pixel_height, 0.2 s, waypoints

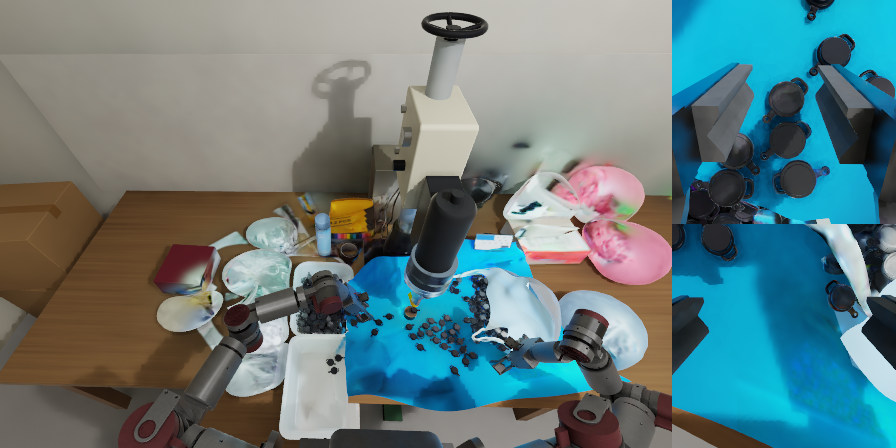R 534 1063 357, -2 95 30, 79 -17 59, 82. L 107 1089 524, 45 88 13, 29 0 -96, 36. Camera 1222, -1 75 66, 100 1 0

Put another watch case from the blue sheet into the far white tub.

R501355159 L368312129500501500501
